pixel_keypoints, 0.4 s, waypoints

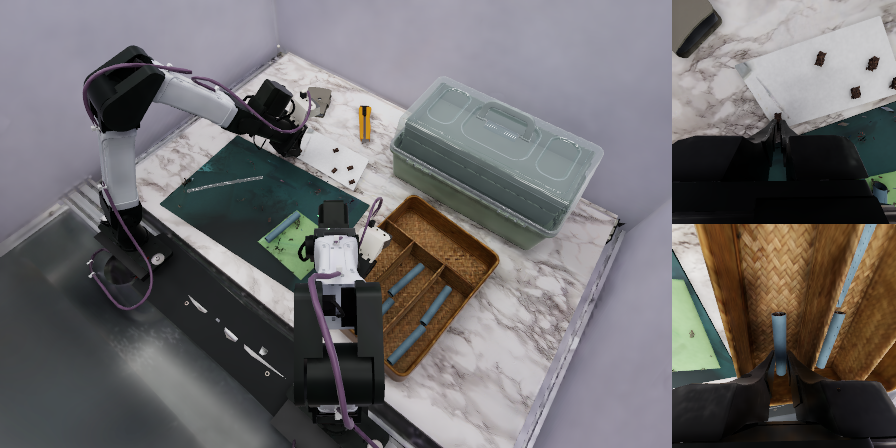R 24 145 848, 29 34 89, 76 48 -43, 17. L -108 -206 1069, 54 4 84, 60 69 -42, 4. Camera 831, 0 -52 -85

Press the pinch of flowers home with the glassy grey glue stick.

R495563411507575424517587428 L430351454460374463459367459
